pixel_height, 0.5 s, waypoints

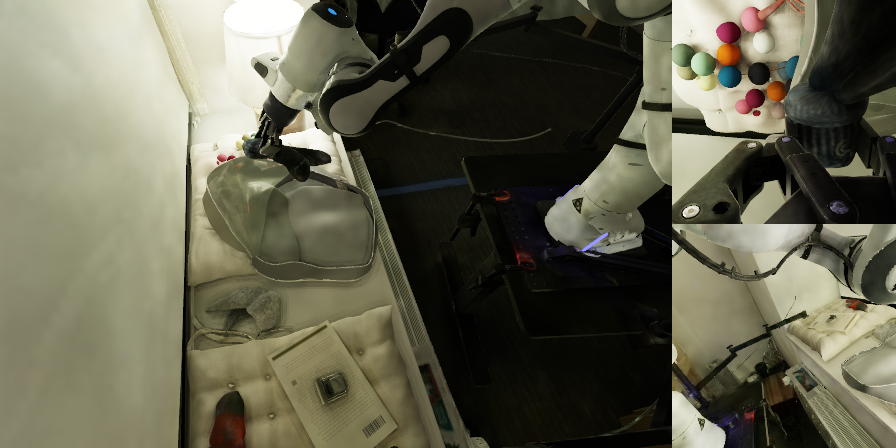R -179 559 584, -52 86 1, 16 10 -98, 44. Camera 756, 0 84 55, 100 0 0

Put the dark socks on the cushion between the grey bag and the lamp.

R264146202498499497460
